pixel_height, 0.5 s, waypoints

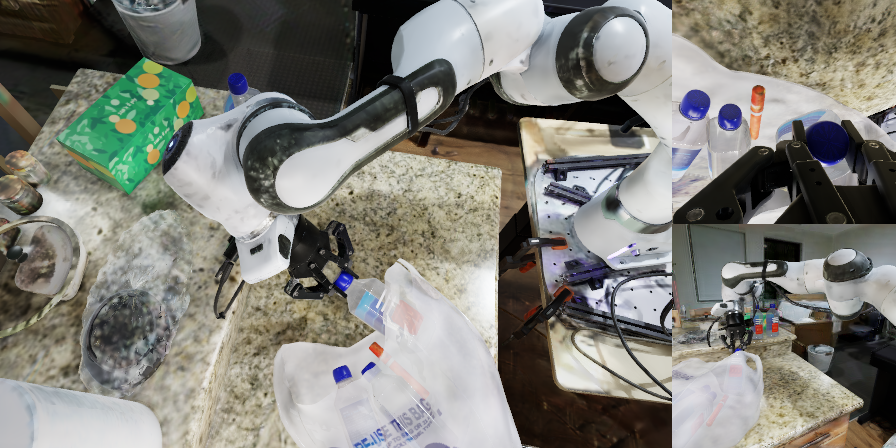R 23 673 227, 58 79 -22, 57 -19 80, 31. Camera 808, 1 90 44, 100 -1 0

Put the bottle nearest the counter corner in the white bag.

R378312087491517473469
